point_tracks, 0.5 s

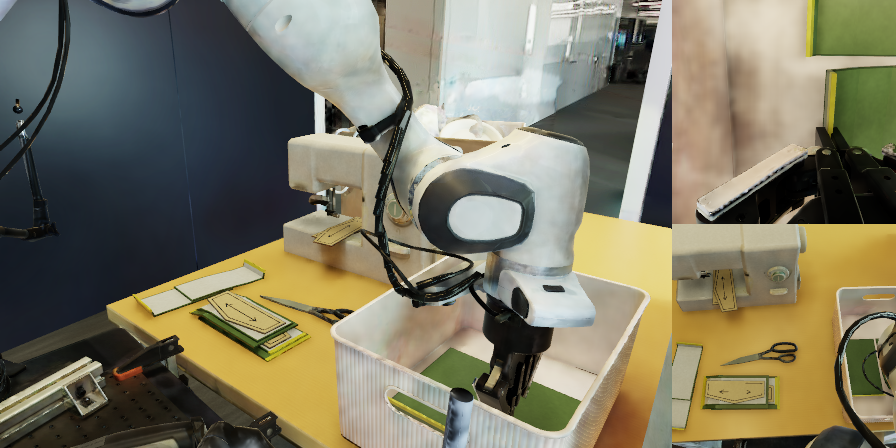R 198 240 607, -5 96 28, 65 -18 74, 4. Camera 493, 0 -94 -33
0: (516.2, 334.1, 0.573)
1: (496.8, 428.5, 0.598)
2: (504.8, 419.2, 0.616)

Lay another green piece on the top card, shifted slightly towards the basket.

0: (546.6, 214.8, 0.562)
1: (527.6, 315.0, 0.590)
2: (533.8, 309.4, 0.605)
